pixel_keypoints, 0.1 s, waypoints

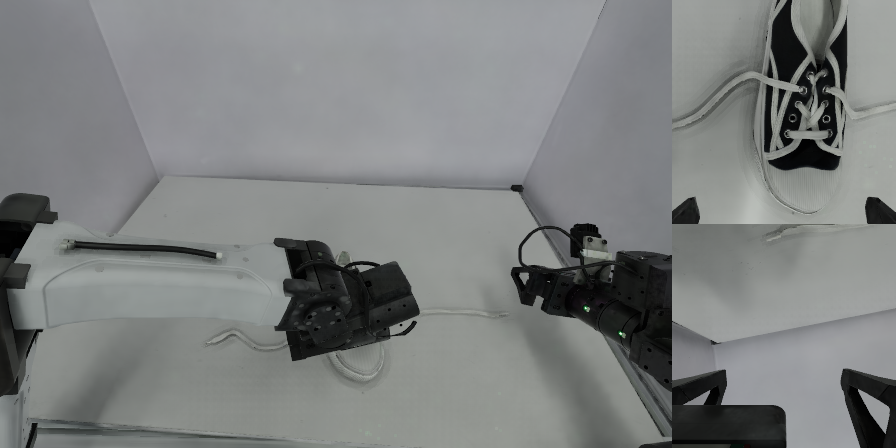R 365 95 598, -11 -23 97, -98 -16 -15, 93. L 4 167 538, 6 34 94, 97 -22 2, 93. Camera 594, 1 -75 -66

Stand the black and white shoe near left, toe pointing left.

R762627500 L516660488551654492481680485
